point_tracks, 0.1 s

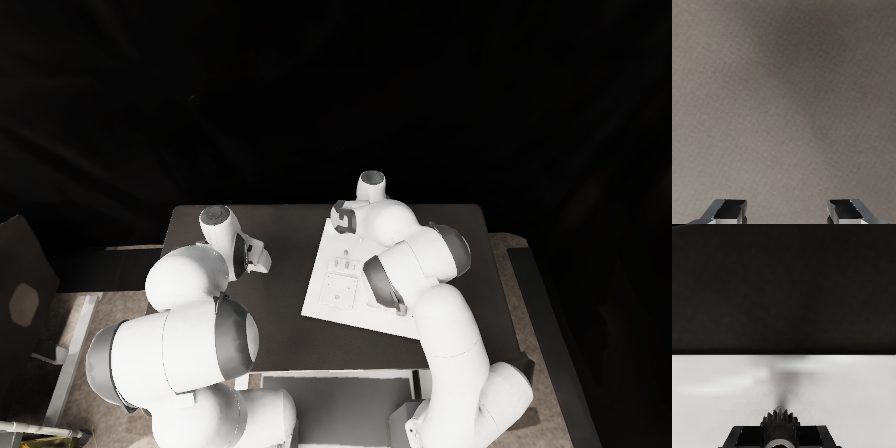R 108 14 1358, 0 54 84, 98 17 -11, 15. L -287 129 1124, -1 53 85, 98 18 -10, 39. Camera 1200, 1 -54 -84
0: (368.6, 208.6, 1.257)
1: (361.3, 226.9, 1.360)
2: (370.9, 228.6, 1.356)
10: (230.7, 247.9, 1.022)
11: (249.3, 269.2, 1.121)
12: (230.5, 265.3, 1.127)

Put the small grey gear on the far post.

0: (368.7, 208.7, 1.257)
1: (363.4, 227.2, 1.360)
2: (368.9, 228.2, 1.357)
10: (230.7, 248.0, 1.022)
11: (249.4, 269.3, 1.121)
12: (230.3, 265.4, 1.127)
